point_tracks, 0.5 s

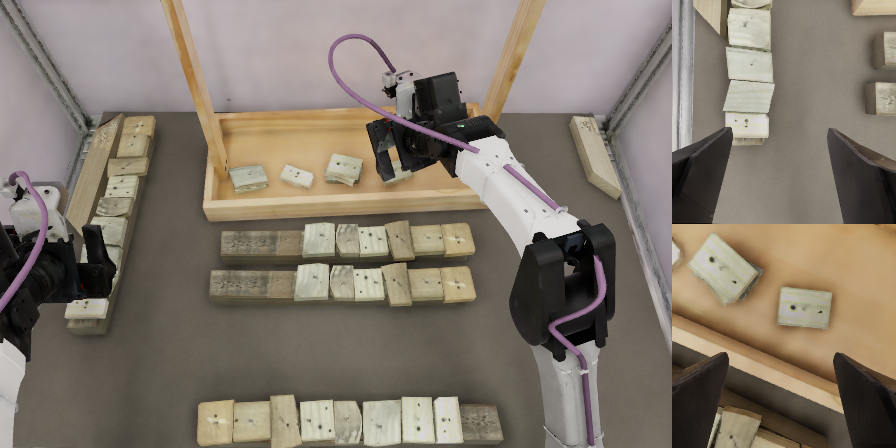R 118 -120 944, -31 -15 94, 90 -37 24, 85. L -373 63 753, -1 -33 94, 100 -1 1, 80. Camera 875, -1 -51 -86
0: (432.7, 160.5, 0.831)
1: (375.3, 168.2, 0.931)
2: (425.2, 148.6, 0.957)
10: (36.8, 306.4, 0.640)
11: (115.3, 266.5, 0.753)
12: (46.7, 267.4, 0.753)

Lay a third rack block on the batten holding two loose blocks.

0: (424.4, 157.8, 0.875)
1: (374.7, 161.9, 0.982)
2: (425.3, 147.7, 0.999)
10: (36.8, 306.5, 0.640)
11: (115.4, 266.5, 0.753)
12: (46.5, 267.5, 0.753)
